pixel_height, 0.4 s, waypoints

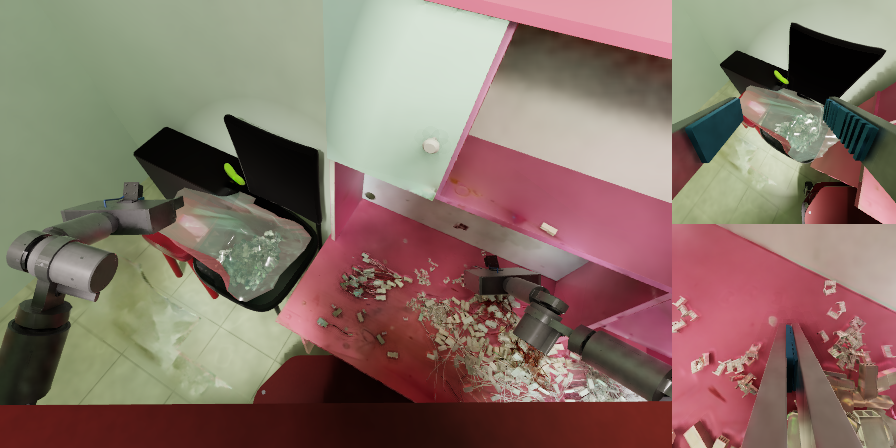R 396 824 370, -3 81 58, 100 0 5, 0. L -376 554 406, 0 67 74, 100 -1 2, 74. Base. Camera 845, 0 84 54, 100 0 0

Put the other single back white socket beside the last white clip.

R476270026500500500500 L159203291500500500500 B500500500
